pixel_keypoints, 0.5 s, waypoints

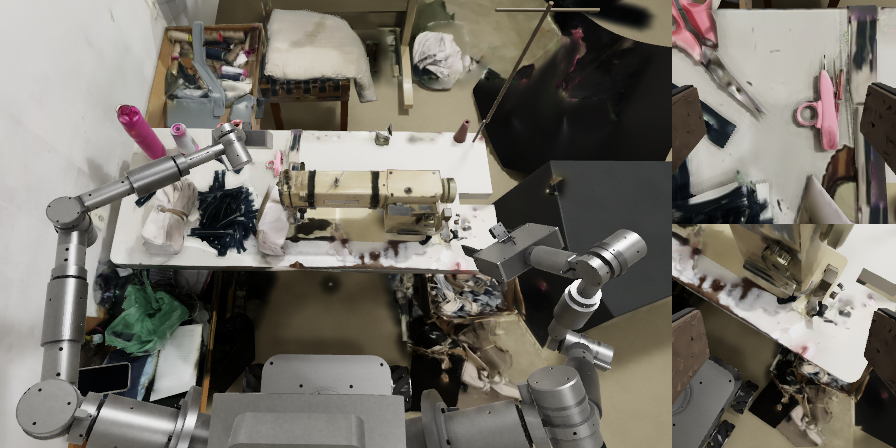R 337 41 950, -26 -12 96, 87 -46 18, 77. L -250 -241 1246, 3 -9 100, 100 2 -3, 77. Camera 1207, -1 -37 -93

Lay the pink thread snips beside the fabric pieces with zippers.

R680540500627542499663511500 L399365466427369469391368468
